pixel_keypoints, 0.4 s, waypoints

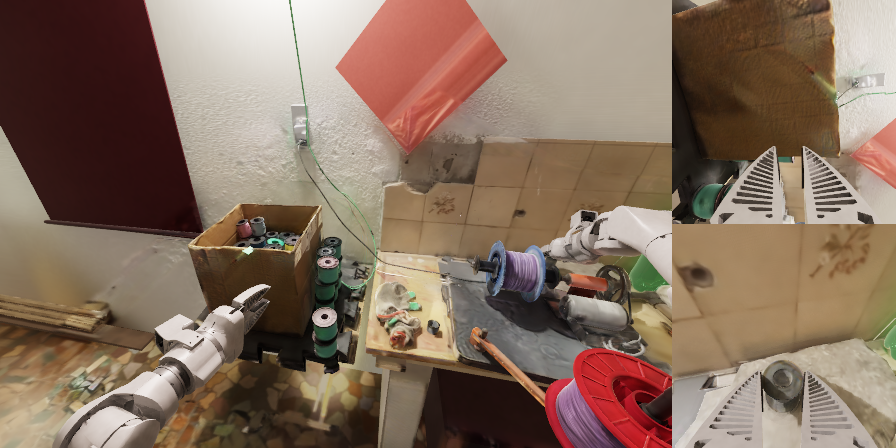R 698 104 870, 32 26 91, 91 19 -37, 54. L -168 167 627, 31 -27 91, 14 -94 -32, 31. Base. Camera 613, 0 -89 -45

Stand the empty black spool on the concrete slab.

R733541502704546500728554504 L393655500428591498427623502 B500500500
